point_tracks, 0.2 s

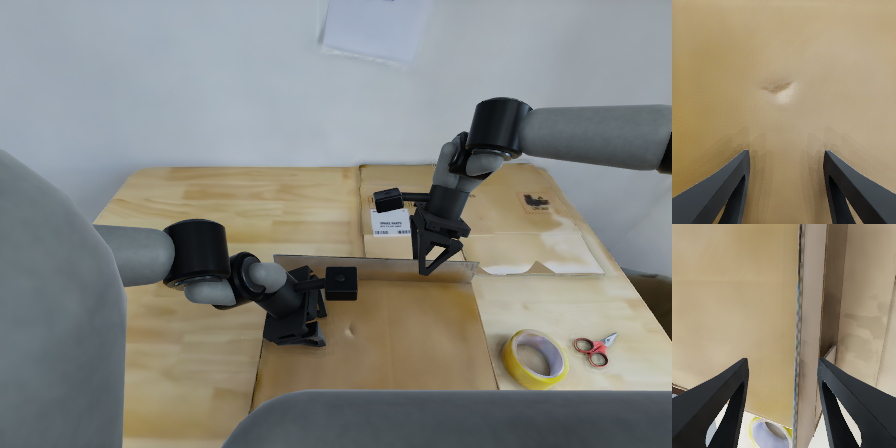R 144 63 555, -24 90 38, 2 -38 92, 45. L -26 163 522, 48 62 61, -2 71 -71, 46. Base. Camera 632, 1 -69 -72
0: (448.3, 195.0, 0.510)
1: (426.8, 271.7, 0.525)
2: (418.2, 252.7, 0.585)
10: (273.9, 288.9, 0.448)
11: (318.2, 348.0, 0.498)
12: (320.5, 308.7, 0.545)
base: (0.000, 0.000, 0.000)

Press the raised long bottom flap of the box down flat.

0: (444.5, 199.1, 0.530)
1: (424.4, 272.9, 0.545)
2: (416.8, 254.4, 0.606)
10: (275.1, 291.0, 0.451)
11: (319.0, 349.4, 0.502)
12: (321.2, 310.3, 0.548)
